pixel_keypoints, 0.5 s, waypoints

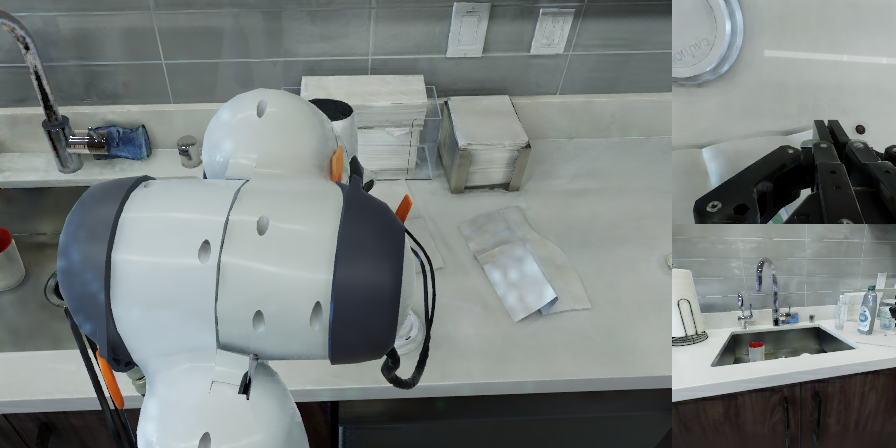R -18 92 1041, -2 70 72, -100 5 -8, 6. Camera 862, 0 -70 -72

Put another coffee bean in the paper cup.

R521378451525468455512468456
